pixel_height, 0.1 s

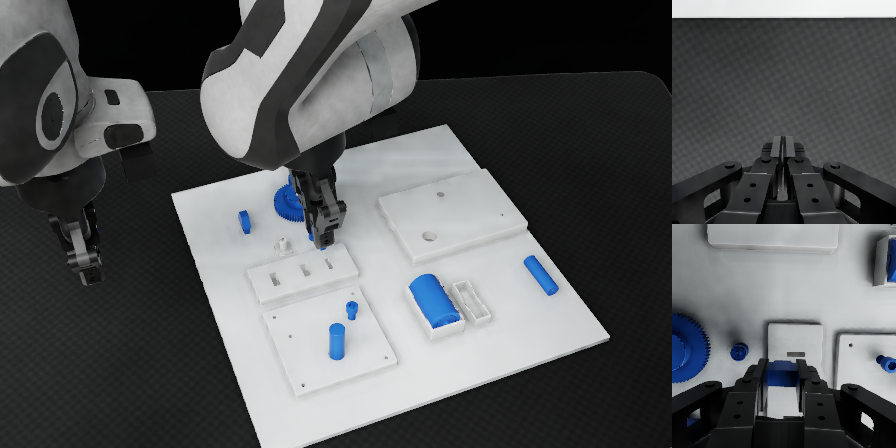R -16 634 614, 8 100 -3, 37 -5 -93, 20. L -237 590 516, 0 100 0, 36 0 -93, 1. Camera 700, 0 72 70, 100 0 0

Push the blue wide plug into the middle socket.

R313233067501501501481 L090266109500500500499
